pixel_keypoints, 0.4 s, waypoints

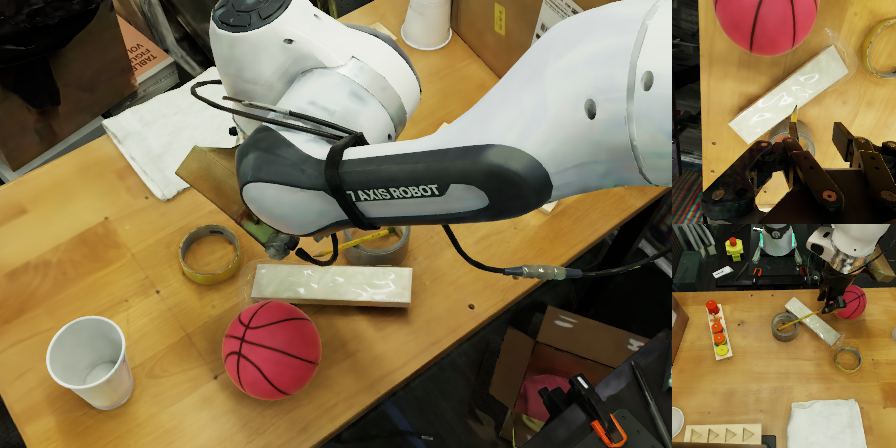R -34 -4 873, 10 50 86, -73 -55 41, 37. Camera 876, 0 -56 -83

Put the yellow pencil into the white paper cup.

R478449527513530532482494528
